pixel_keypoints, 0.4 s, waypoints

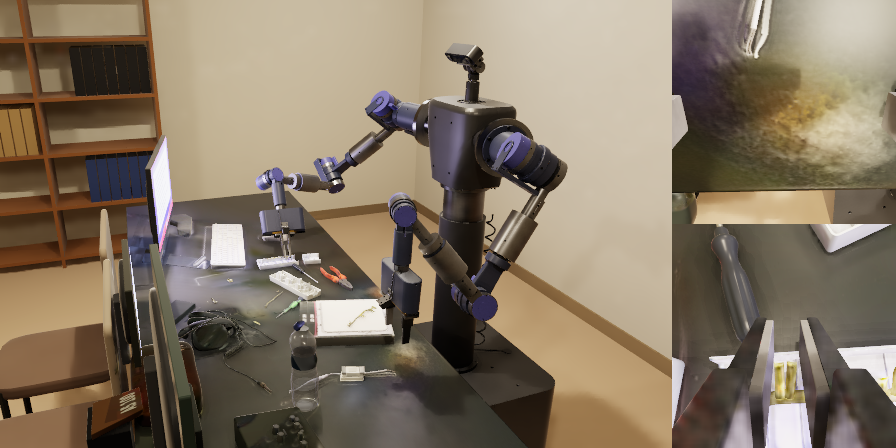R -177 111 2152, 15 96 -25, -97 9 -24, 11. L 157 269 1522, -2 94 34, -34 -33 88, 90. Camera 890, 0 -94 -34

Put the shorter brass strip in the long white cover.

R447502501455549500449549501 L563593500553643498569671502
